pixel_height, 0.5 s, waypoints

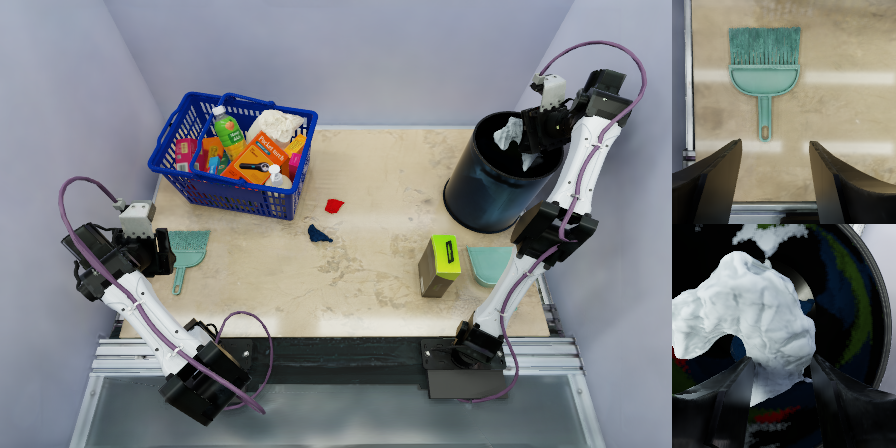R 484 711 620, -17 78 60, 94 -6 34, 47. L -398 786 348, -1 71 71, 100 0 1, 55. Camera 978, 1 88 48, 100 -1 0

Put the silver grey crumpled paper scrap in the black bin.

R531143273501500500496 L159256192500500500500
